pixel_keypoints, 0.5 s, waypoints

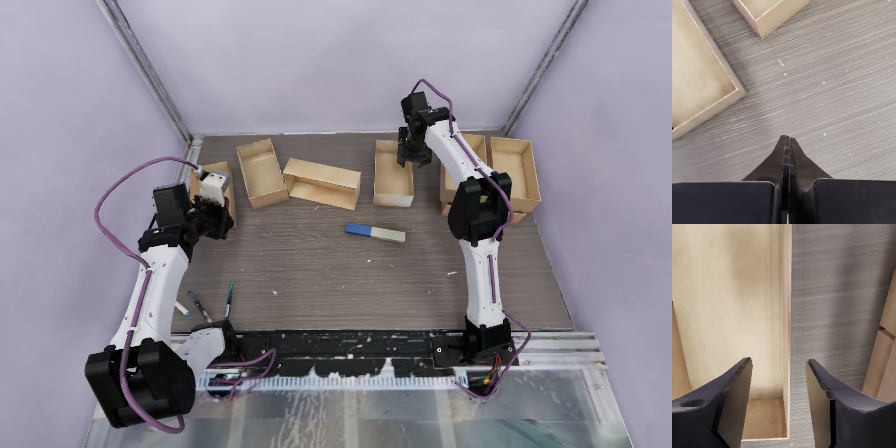R 230 -188 975, 11 3 99, 99 4 -11, 42. L -273 -8 819, 27 -31 91, 94 27 -19, 0. Camera 856, -3 -49 -87

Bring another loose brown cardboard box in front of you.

R579393501563408500581410503 L364519500398497500391494500
